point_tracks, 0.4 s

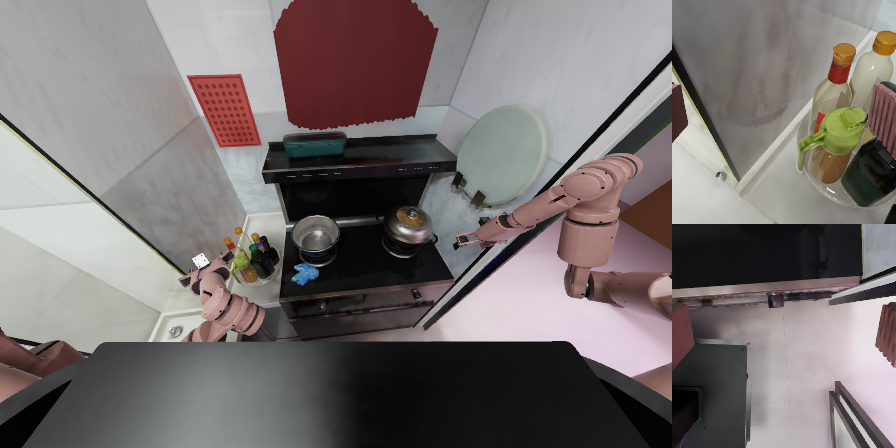R 438 76 626, 0 44 90, 100 -4 2, 81. L -420 126 615, -60 -7 80, 71 -50 49, 81. Base. Camera 903, 0 -69 -72
0: (494.9, 232.5, 0.518)
1: (452.6, 247.6, 0.625)
2: (482.7, 246.4, 0.626)
10: (209.8, 272.9, 0.519)
11: (223.2, 253.7, 0.640)
12: (190.8, 272.3, 0.590)
base: (0.000, 0.000, 0.000)

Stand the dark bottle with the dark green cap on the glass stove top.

0: (495.1, 232.5, 0.518)
1: (452.7, 247.6, 0.625)
2: (482.8, 246.4, 0.626)
10: (209.9, 272.8, 0.519)
11: (223.2, 253.6, 0.640)
12: (190.8, 272.3, 0.590)
base: (0.020, 0.000, -0.034)
